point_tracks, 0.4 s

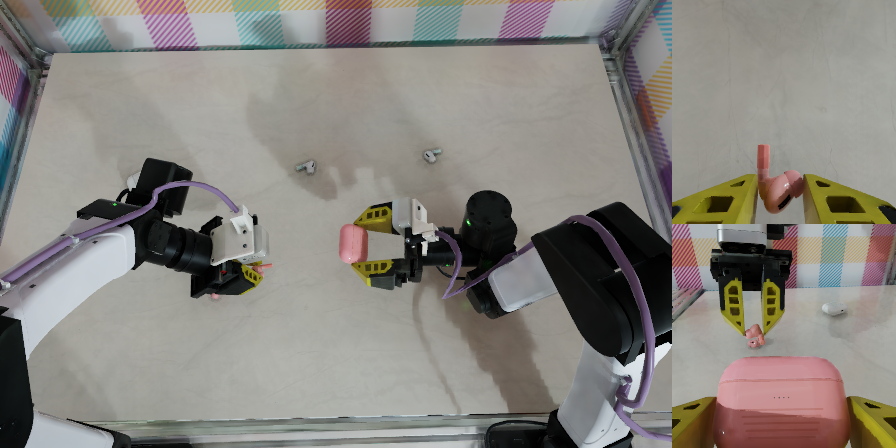R 35 32 767, -100 -1 10, 5 -90 43, 60. L -121 69 782, 69 29 66, 11 86 -49, 22. Camera 812, -1 -42 -91
0: (443.6, 247.2, 0.755)
1: (359.1, 271.5, 0.749)
2: (361.1, 221.0, 0.784)
10: (182.9, 249.7, 0.703)
11: (254.9, 283.1, 0.772)
12: (253.9, 257.7, 0.792)

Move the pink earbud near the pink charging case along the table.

0: (443.6, 247.2, 0.755)
1: (359.6, 258.3, 0.758)
2: (360.6, 233.3, 0.775)
10: (192.7, 218.2, 0.744)
11: (264.3, 245.5, 0.811)
12: (263.2, 225.3, 0.826)
